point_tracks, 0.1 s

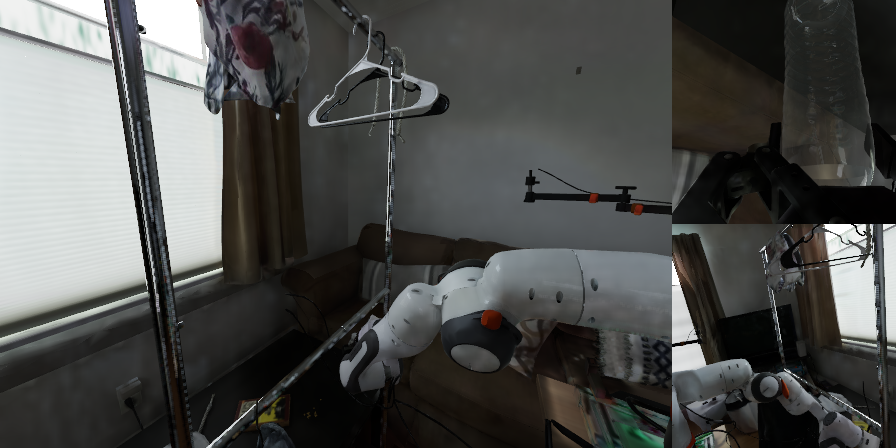R 78 509 988, -18 58 80, -97 5 -25, 61. Camera 807, -1 -98 -17
0: (363.1, 344.5, 0.893)
1: (364.7, 348.1, 0.999)
2: (345.7, 351.8, 0.978)

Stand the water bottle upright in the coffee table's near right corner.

0: (363.5, 344.6, 0.891)
1: (366.3, 348.0, 0.998)
2: (344.7, 352.2, 0.975)
